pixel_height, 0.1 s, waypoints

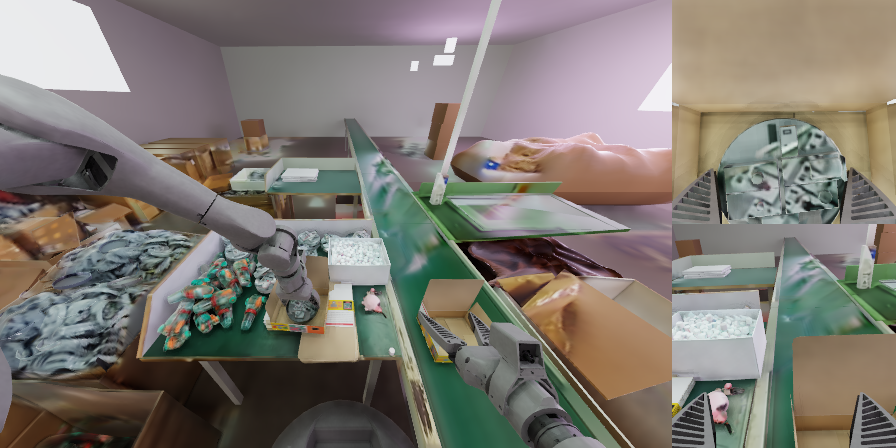R 279 465 287, -1 40 92, 100 4 -1, 119. L -120 599 418, 2 97 24, 100 0 -9, 106. Base. Camera 653, 0 54 84, 100 0 0

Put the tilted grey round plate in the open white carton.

R446317187 L302304054500502500495 B500500500
